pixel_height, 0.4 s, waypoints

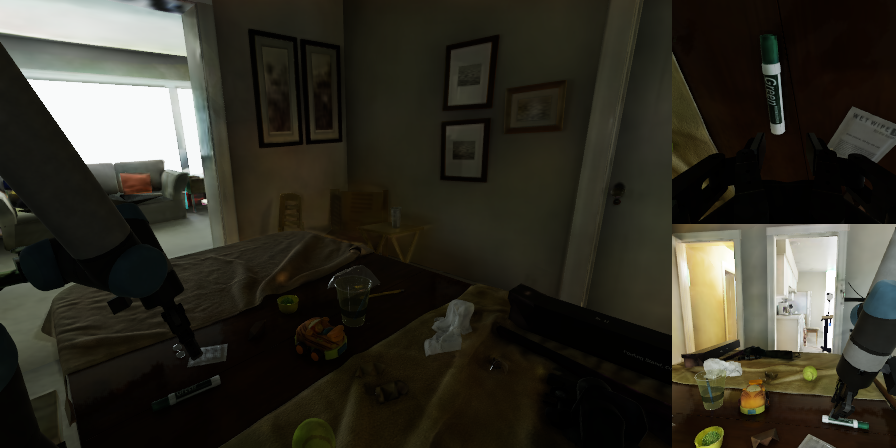R -291 400 560, 41 90 -12, -49 33 81, 38. Camera 477, 0 26 96, 100 2 0

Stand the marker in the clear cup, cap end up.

R159376061493495500501
